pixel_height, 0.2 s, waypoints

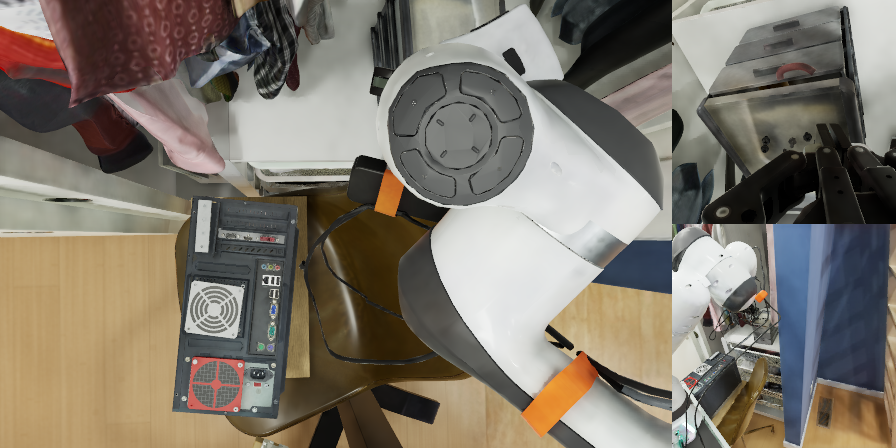R 154 551 164, 22 91 34, -96 15 23, 6. Camera 731, 8 100 2, 100 -8 0

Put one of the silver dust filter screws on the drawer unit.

R436080179499500501494
